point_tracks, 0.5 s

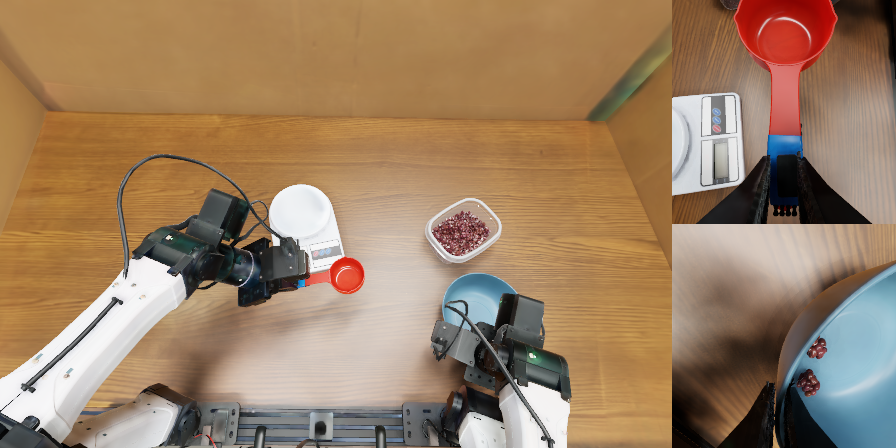R 268 248 714, 9 24 97, 32 -92 20, 4. L -81 103 662, 62 31 72, 10 88 -46, 19. Camera 799, 1 -46 -89
0: (495.9, 359.9, 0.598)
1: (473.7, 359.2, 0.712)
2: (476.8, 346.7, 0.717)
10: (236.1, 266.5, 0.575)
11: (291.2, 292.4, 0.653)
12: (290.3, 271.5, 0.671)

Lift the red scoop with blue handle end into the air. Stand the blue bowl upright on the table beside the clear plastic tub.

0: (495.1, 359.1, 0.601)
1: (469.8, 366.8, 0.712)
2: (477.1, 337.9, 0.723)
10: (236.1, 266.6, 0.575)
11: (291.1, 291.6, 0.653)
12: (290.3, 272.3, 0.670)
